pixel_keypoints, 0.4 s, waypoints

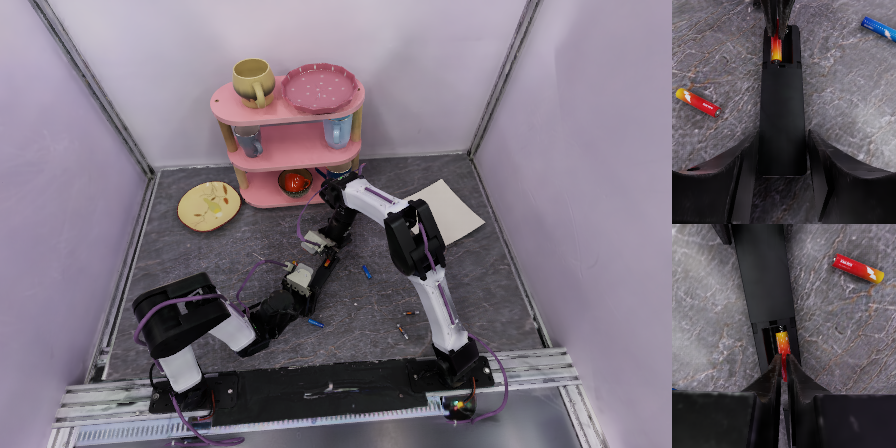R -19 93 1019, -39 82 42, -78 -53 32, 3. L -68 175 976, 48 -49 73, 87 40 -30, 38. Camera 925, -1 -57 -82

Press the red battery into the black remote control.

R514486498502543496493534499 L449639500478598508472594496
